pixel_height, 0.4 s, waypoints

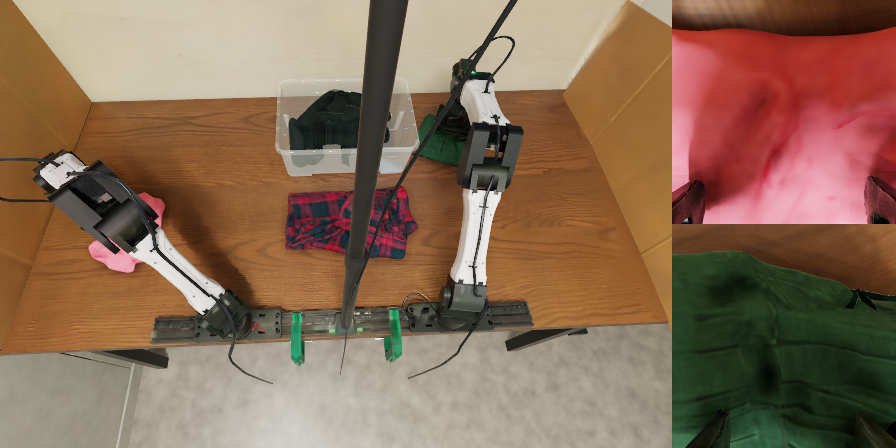R 343 829 740, 8 97 24, 94 0 -33, 52. L -548 837 434, -2 100 2, 35 -1 94, 72. Camera 893, 1 89 46, 100 -1 0

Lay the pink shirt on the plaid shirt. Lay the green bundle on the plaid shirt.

R446139041498500501499 L131232022496500495501
